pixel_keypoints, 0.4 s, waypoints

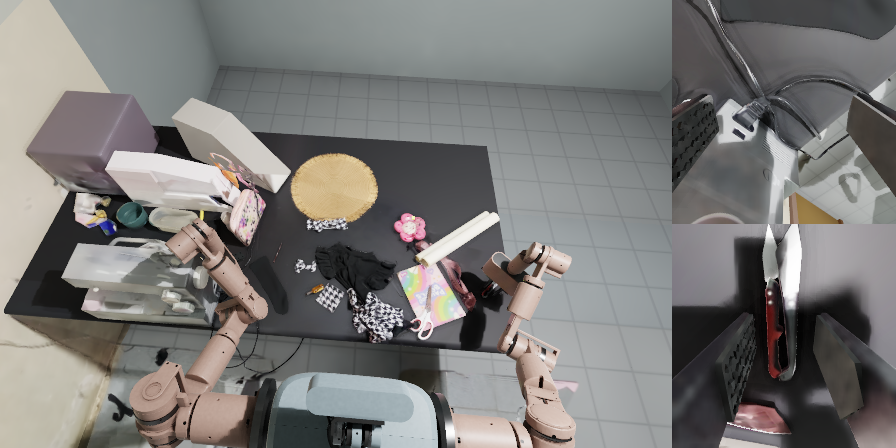R 584 242 1332, 0 50 87, 66 66 -37, 36. L -345 175 1198, 0 51 86, 64 66 -39, 82. Camera 1299, 1 -49 -87

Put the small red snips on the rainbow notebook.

R667580507647590506659606506
